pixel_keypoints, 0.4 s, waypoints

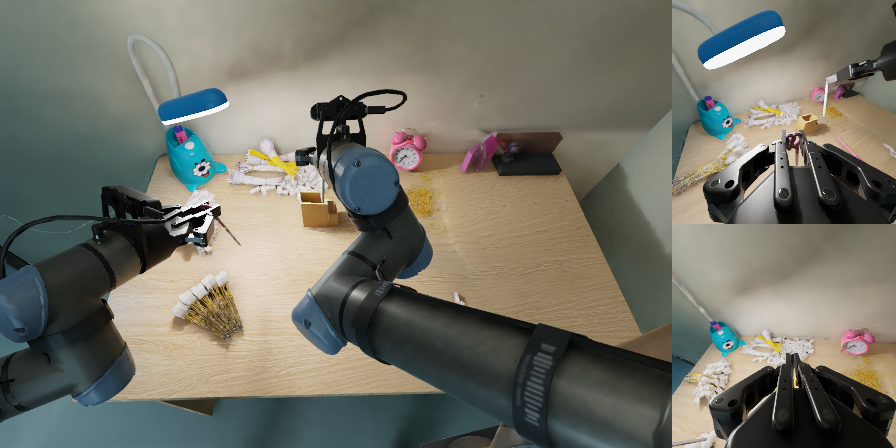R -24 -146 698, -20 -32 92, 98 -9 18, 8. L -233 -26 644, 42 -40 81, 90 30 -31, 22. Camera 775, 1 -54 -84

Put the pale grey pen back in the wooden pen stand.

R496457583480407541490406539 L320521500378481505369477495
